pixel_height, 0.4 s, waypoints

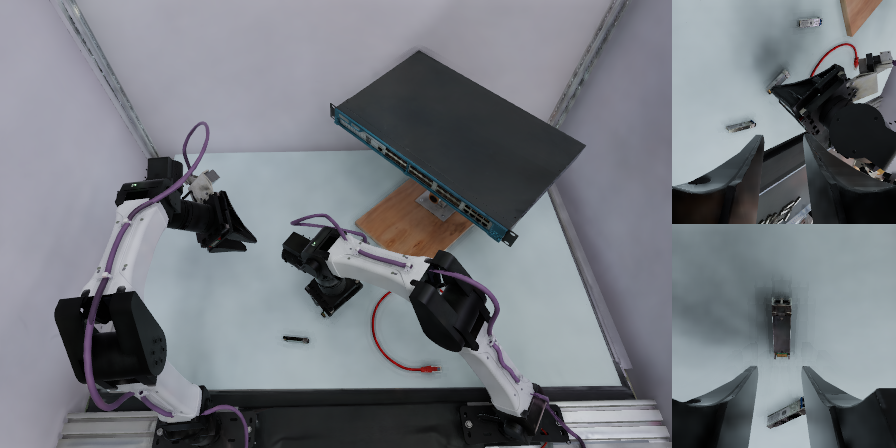R -49 886 376, 10 99 11, 65 2 -76, 34. L -212 719 454, 59 75 31, 74 -65 15, 30. Camera 925, -2 83 56, 100 3 0

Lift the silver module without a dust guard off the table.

R329309016499500499500 L245241205500500500499
